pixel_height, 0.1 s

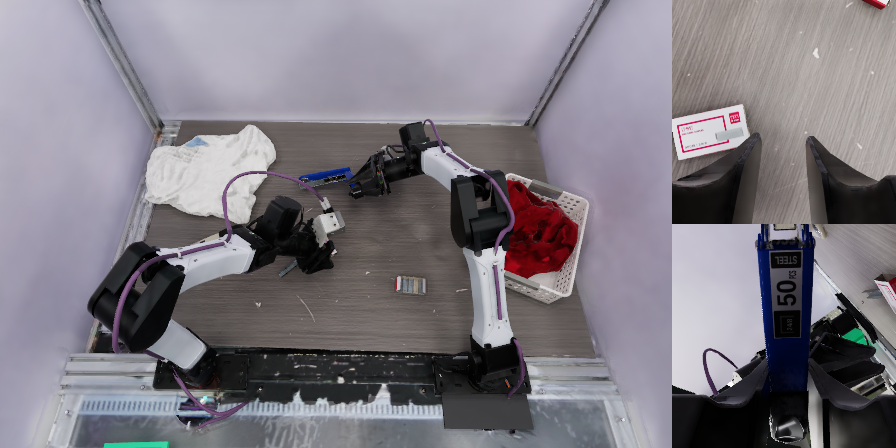R 31 826 590, -95 30 -9, 30 80 -52, 25. L -27 874 420, 77 60 20, 31 -8 -95, 32. Camera 948, -1 86 50, 100 1 0

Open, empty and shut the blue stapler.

R353191106508496498475 L329256075500500499501
